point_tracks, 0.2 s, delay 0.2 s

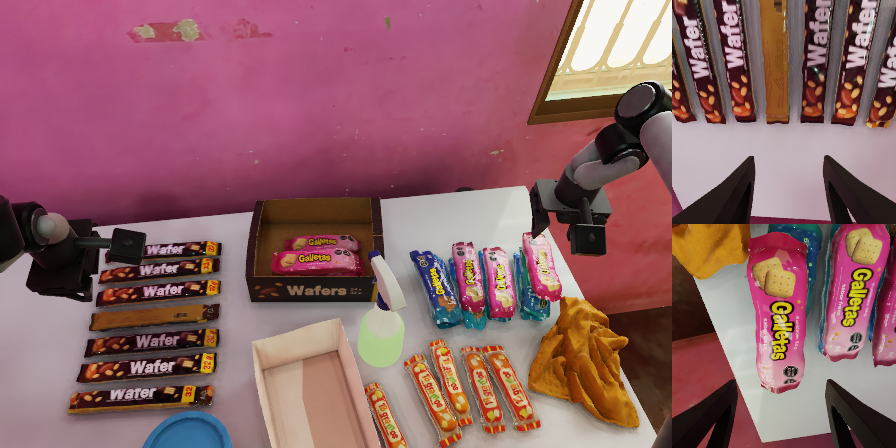R 361 14 824, -1 64 77, -100 -6 4, 56. L -365 88 728, -1 57 82, 9 82 -57, 43. Camera 778, 0 -64 -77
0: (581.2, 181.6, 0.732)
1: (575.9, 234.1, 0.822)
2: (529.9, 231.2, 0.825)
10: (49.5, 239.2, 0.630)
11: (83.4, 303.0, 0.711)
12: (91.5, 265.2, 0.746)

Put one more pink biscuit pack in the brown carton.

0: (579.1, 188.6, 0.742)
1: (575.1, 239.6, 0.833)
2: (529.5, 236.9, 0.836)
10: (49.4, 238.9, 0.630)
11: (83.3, 303.0, 0.710)
12: (91.5, 264.9, 0.746)
